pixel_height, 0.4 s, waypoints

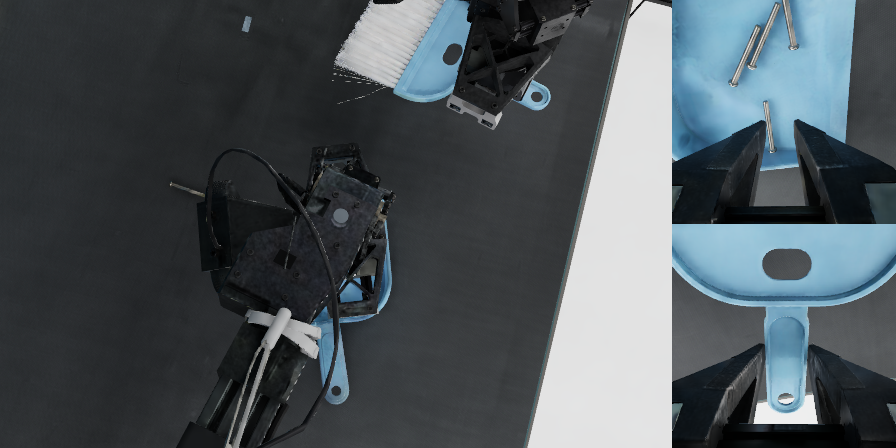R 154 600 228, 8 100 -5, 50 0 87, 24. L 3 650 70, -1 100 -2, -11 2 99, 15. Camera 693, -1 99 14, 100 1 0

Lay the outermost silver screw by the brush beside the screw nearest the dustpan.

R501074093500500500476 L378247054503493499501
